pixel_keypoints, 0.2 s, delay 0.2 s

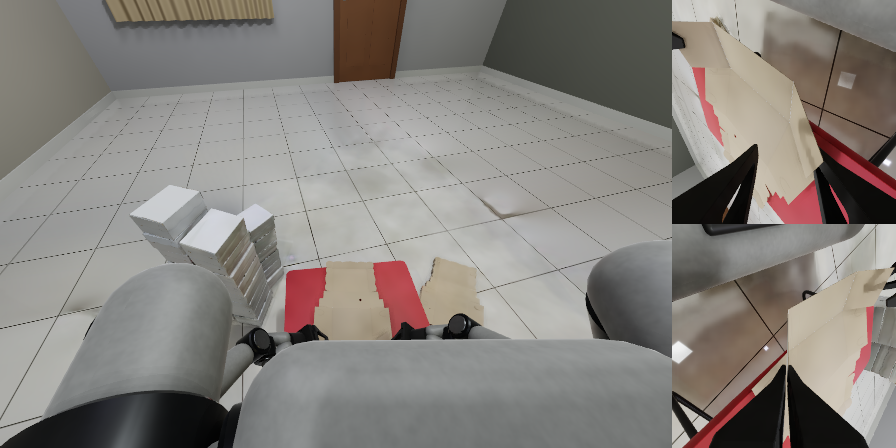R 168 374 727, -67 45 59, -71 -63 -31, 2. L -49 368 730, 61 33 72, -70 64 31, 45. Base. Camera 835, 0 -70 -71

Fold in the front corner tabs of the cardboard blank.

R589672501562689510549674493 L457676496477682499494665495 B500500500
